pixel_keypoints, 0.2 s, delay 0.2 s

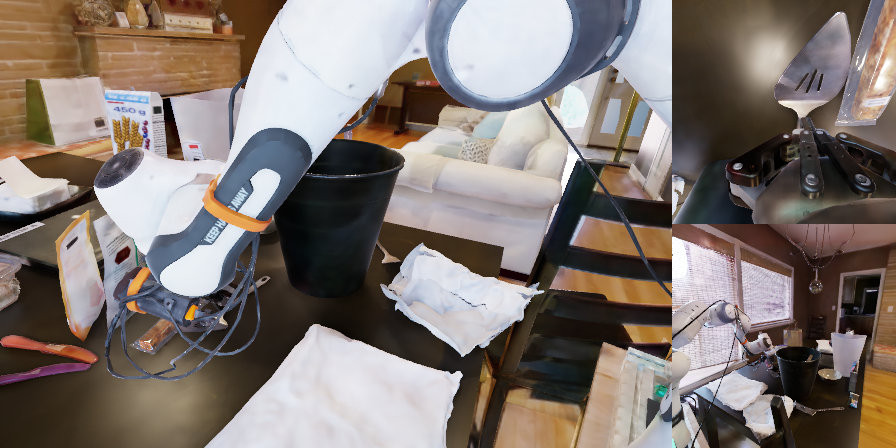R -211 148 755, 15 63 76, -91 -21 35, 0. Camera 471, 4 -91 -41

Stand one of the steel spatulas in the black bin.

R360563498399624488375612506
